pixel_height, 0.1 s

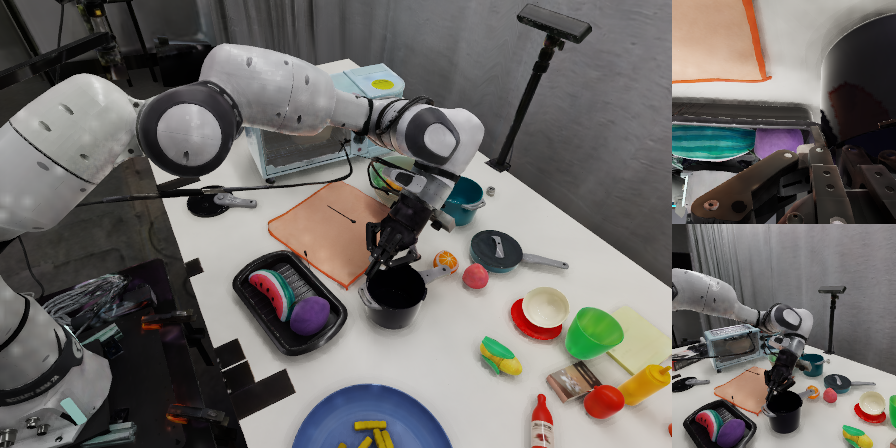R 74 613 480, -51 70 -49, 69 -1 -73, 7. Camera 690, 0 71 71, 100 0 0

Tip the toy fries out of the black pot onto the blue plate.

R374272078501501499493
